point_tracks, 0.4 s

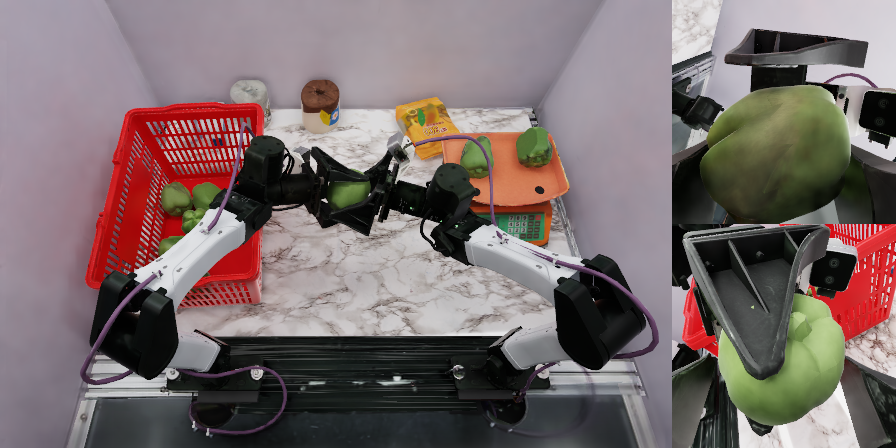R 17 -55 803, -95 -28 9, 25 -61 75, 103. L 38 -57 792, 92 -10 37, 14 -81 -57, 75. Camera 959, 0 -49 -87
0: (405.2, 213.0, 0.792)
1: (336.8, 214.4, 0.756)
2: (351.9, 178.7, 0.849)
10: (295.7, 199.2, 0.747)
11: (360.5, 172.1, 0.765)
12: (352.0, 214.8, 0.819)

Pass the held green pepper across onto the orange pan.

0: (404.6, 211.0, 0.790)
1: (336.1, 212.1, 0.754)
2: (351.7, 175.3, 0.846)
10: (295.7, 199.1, 0.747)
11: (358.6, 181.6, 0.776)
12: (353.8, 206.2, 0.807)
